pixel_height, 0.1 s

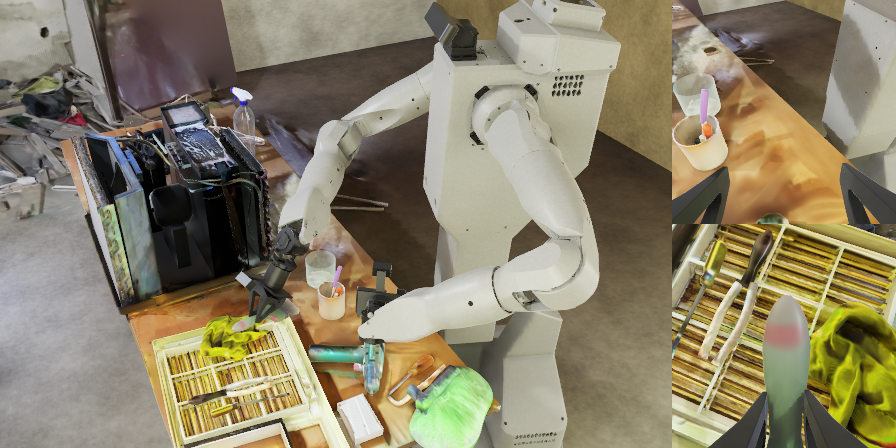R -199 1176 1313, -45 81 -38, -65 0 76, 22. L 114 1114 1328, 15 34 93, 99 0 -16, 68. Camera 1340, 0 56 83, 100 0 0

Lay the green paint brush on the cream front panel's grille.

R252327149500507500478 L382293226500500500501
